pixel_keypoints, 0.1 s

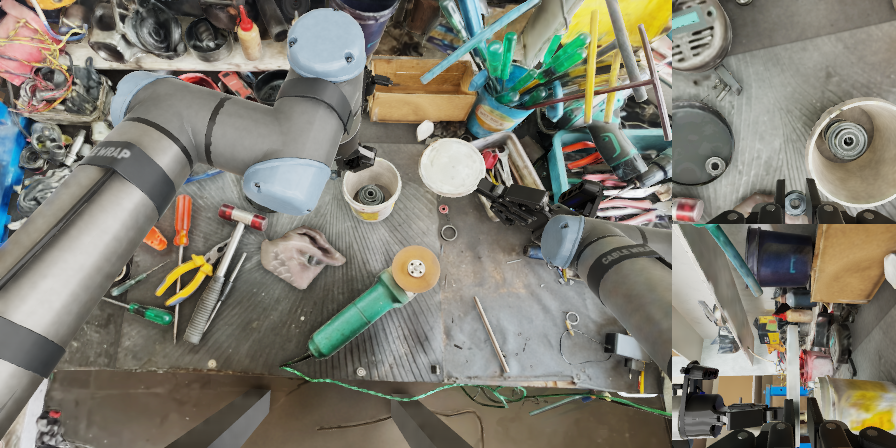R 257 -64 687, -84 -52 14, 0 26 96, 13. L -2 -96 679, 2 25 97, 97 23 -8, 17. Camera 793, 0 -26 -97

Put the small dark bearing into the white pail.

R710499500649442509645448491 L541397581541437570531438566
